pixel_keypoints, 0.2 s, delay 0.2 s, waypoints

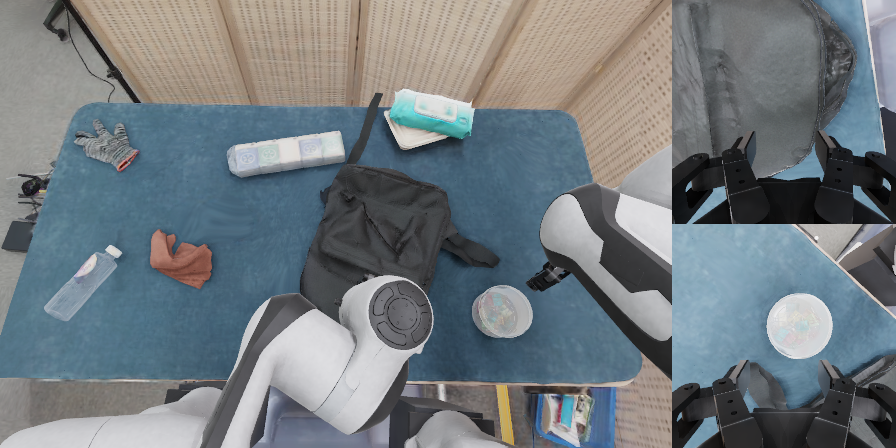R 380 89 654, -5 48 87, -80 51 -33, 60. L 30 168 686, -11 23 97, -32 91 -26, 52. Camera 841, 1 -36 -93

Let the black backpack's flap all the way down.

done
